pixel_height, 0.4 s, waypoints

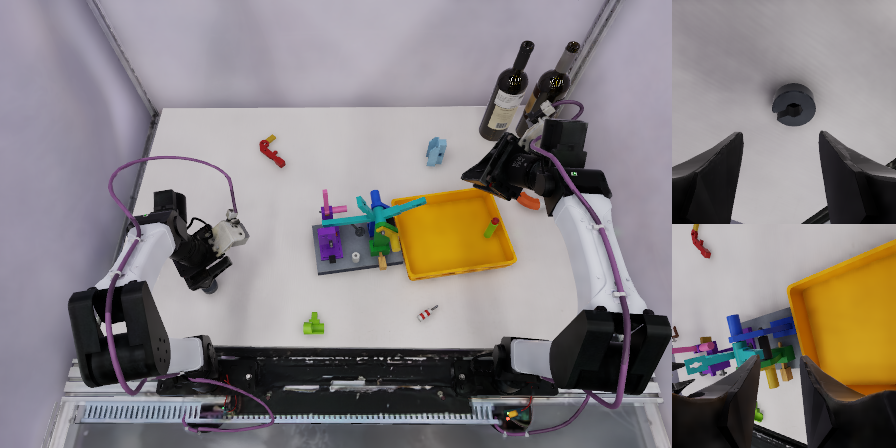R 254 726 510, -39 62 68, 77 63 -13, 30. L -323 909 390, 20 96 17, 53 4 -85, 52. Camera 970, -2 87 49, 100 3 0

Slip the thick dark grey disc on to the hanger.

R474177243500500500501 L204277056496499498501
